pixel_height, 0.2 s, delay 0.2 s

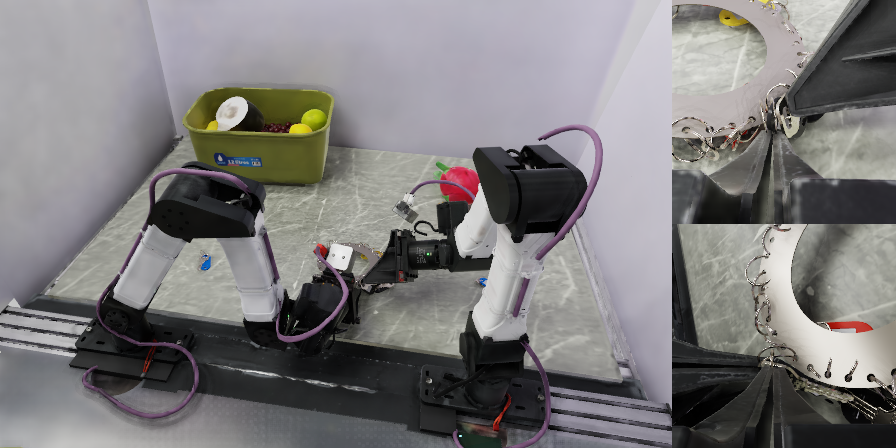R 67 654 653, -91 31 27, 41 66 63, 1. L 39 670 632, 44 11 89, 89 -15 -42, 2. Camera 705, 0 62 78, 100 0 0

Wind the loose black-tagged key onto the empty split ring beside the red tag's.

R370276049499500499499 L355291034501503503498
